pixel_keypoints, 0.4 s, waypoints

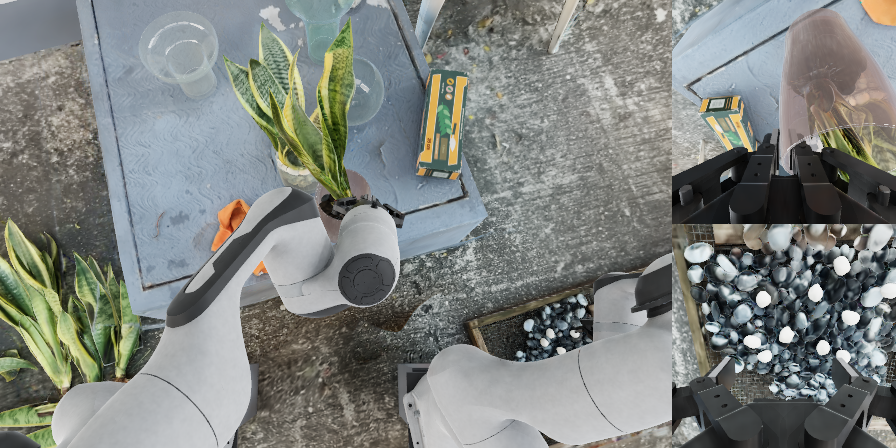R 643 319 1173, -8 29 95, 28 93 -26, 85. L 62 -41 863, 8 -33 94, -98 -21 1, 8. Camera 1406, -2 -26 -96

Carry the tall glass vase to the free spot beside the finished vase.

R779682501740655501757716501 L559481542561453535571458533
